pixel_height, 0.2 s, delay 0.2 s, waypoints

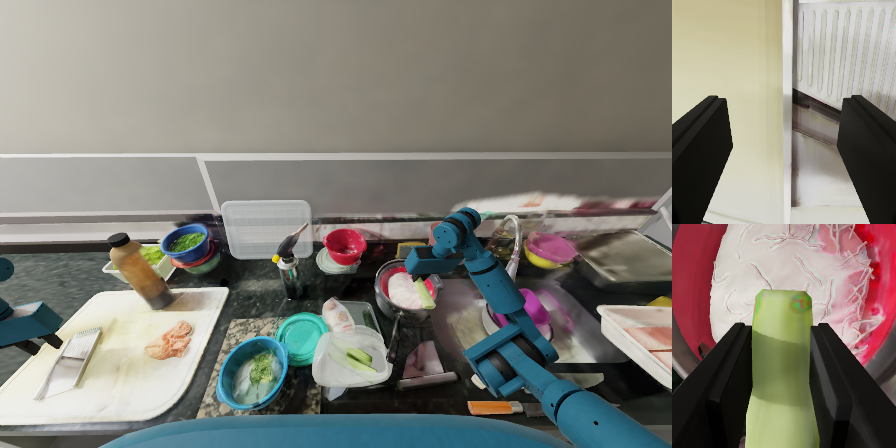R 283 583 516, -9 96 26, 99 5 13, 22. L -836 687 334, 0 100 0, 94 0 35, 44. Base. Camera 763, 1 58 81, 100 -1 0

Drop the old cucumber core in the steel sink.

R474297160498540494495 L046346076500500500501 B500500498
